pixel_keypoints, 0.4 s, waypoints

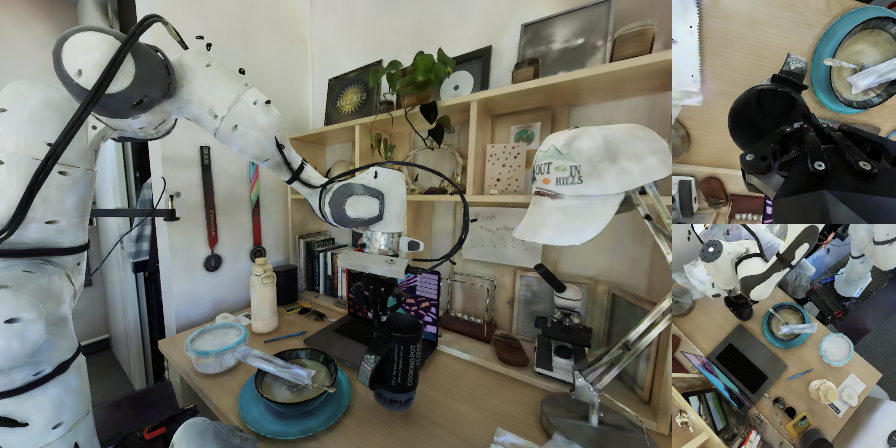R 94 227 610, -4 99 12, -88 -9 47, 7. Camera 500, -1 -99 -12

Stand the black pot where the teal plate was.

R513588409518674412510670408
